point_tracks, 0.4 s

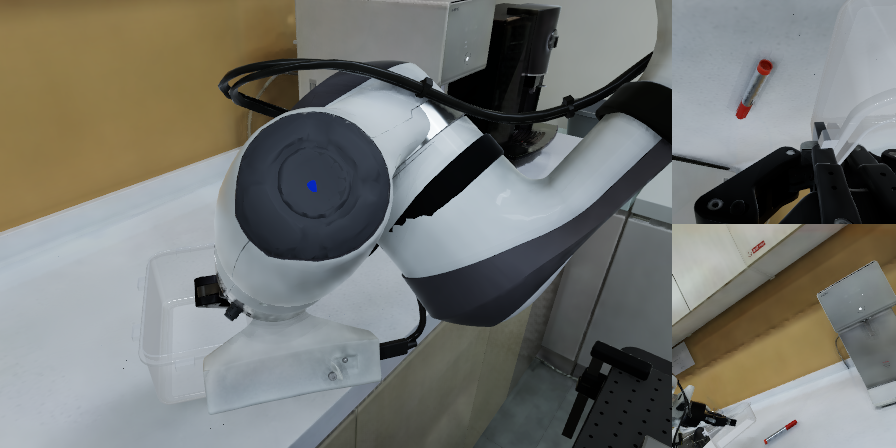R -88 82 529, -22 29 93, -96 8 -25, 6. Camera 467, 0 -86 -51
0: (266.6, 277.0, 0.418)
1: (269.2, 296.1, 0.533)
2: (245.9, 298.7, 0.526)

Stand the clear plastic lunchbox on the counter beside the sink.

0: (177.9, 364.0, 0.383)
1: (178.7, 370.1, 0.492)
2: (158.4, 376.5, 0.483)
